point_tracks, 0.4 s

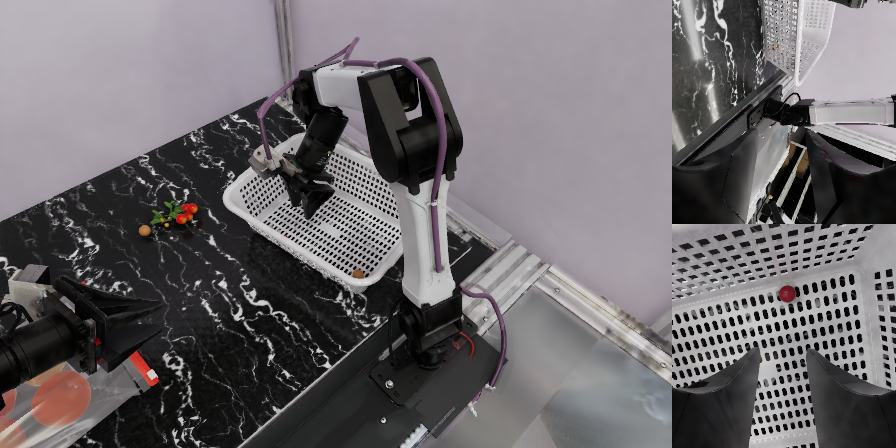R -69 -33 832, -45 82 35, -66 -57 49, 37. L -247 121 564, 53 -29 80, 24 -85 -47, 40. Camera 698, 0 -64 -77
0: (328.1, 152.6, 0.790)
1: (309.7, 215.4, 0.818)
2: (291.6, 199.1, 0.846)
10: (50.8, 367.4, 0.468)
11: (148.6, 298.9, 0.550)
12: (147.0, 333.4, 0.578)

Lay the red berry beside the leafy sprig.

0: (316.0, 162.8, 0.799)
1: (296.6, 223.4, 0.832)
2: (278.7, 205.5, 0.858)
10: (50.8, 367.5, 0.468)
11: (148.6, 298.9, 0.550)
12: (146.9, 333.6, 0.578)
